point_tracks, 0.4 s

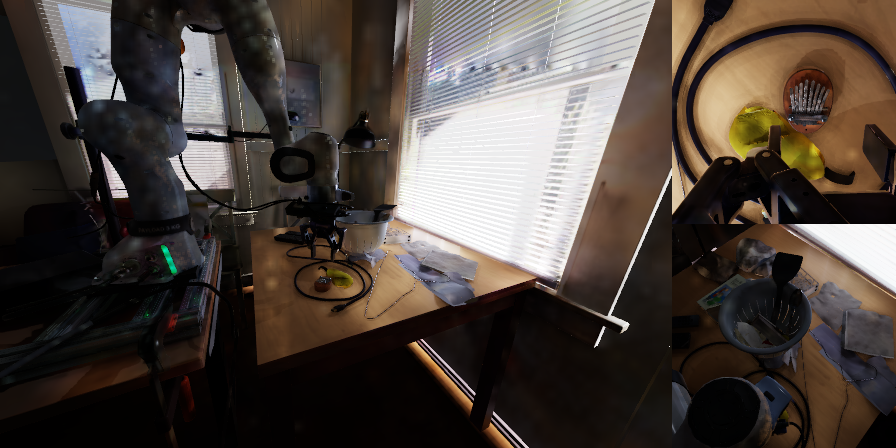R -40 99 667, -1 96 28, -94 -10 33, 61. Camera 387, 0 -96 -28
0: (322.7, 218.3, 0.634)
1: (335.4, 258.5, 0.654)
2: (311.0, 254.5, 0.680)

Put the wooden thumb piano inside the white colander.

0: (322.8, 223.0, 0.638)
1: (335.7, 262.7, 0.659)
2: (311.3, 258.5, 0.685)
